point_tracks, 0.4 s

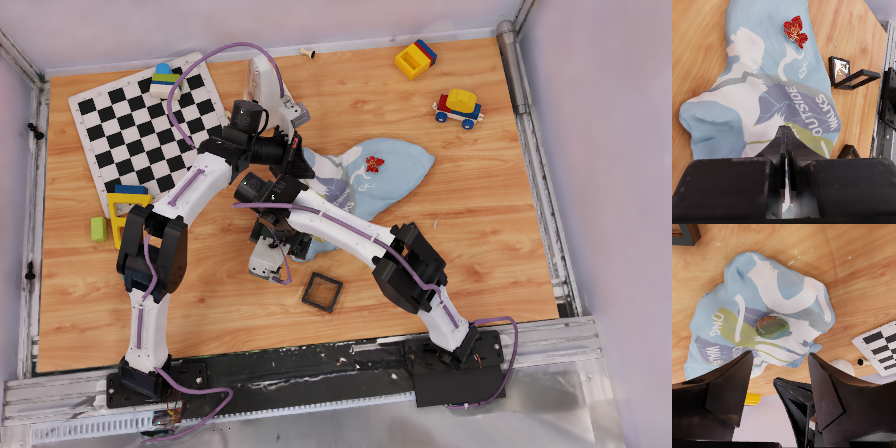R -92 -11 1234, -6 25 97, -95 -32 2, 59. L -55 -112 1274, 85 4 52, 42 53 -73, 0. Camera 1274, 0 -31 -95
0: (290.9, 201.9, 1.118)
1: (309.6, 224.7, 1.234)
2: (273.2, 212.4, 1.235)
10: (258.4, 166.4, 1.212)
11: (312.0, 173.6, 1.267)
12: (308.4, 169.2, 1.281)

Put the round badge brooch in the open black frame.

0: (290.8, 202.1, 1.120)
1: (309.5, 224.9, 1.235)
2: (273.4, 212.8, 1.237)
10: (260.9, 166.4, 1.214)
11: (314.0, 175.0, 1.270)
12: (310.1, 171.5, 1.285)
